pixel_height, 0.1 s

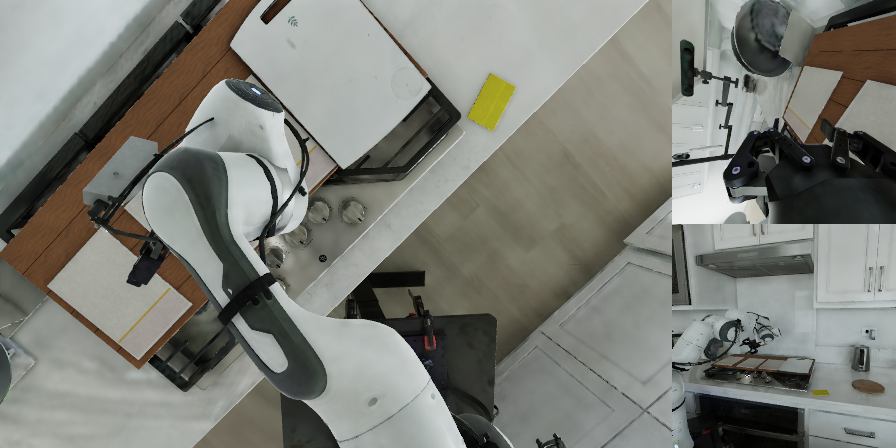R -276 596 -154, -61 42 -67, 3 86 51, 73. Camera 759, 4 99 -16, 100 -4 0

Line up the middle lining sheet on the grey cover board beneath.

R159245152520486511501
